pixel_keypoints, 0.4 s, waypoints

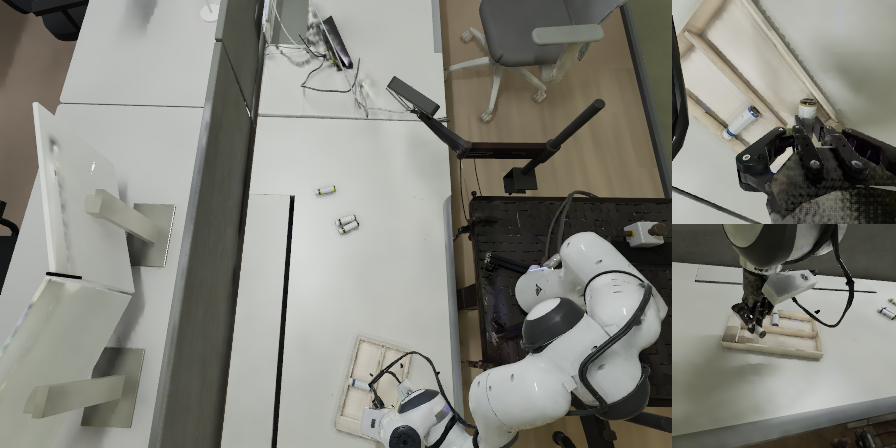R 152 586 1149, 1 31 95, 55 79 -26, 23. Camera 1325, 0 -30 -95

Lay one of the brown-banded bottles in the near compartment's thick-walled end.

R554798498547782495551790501
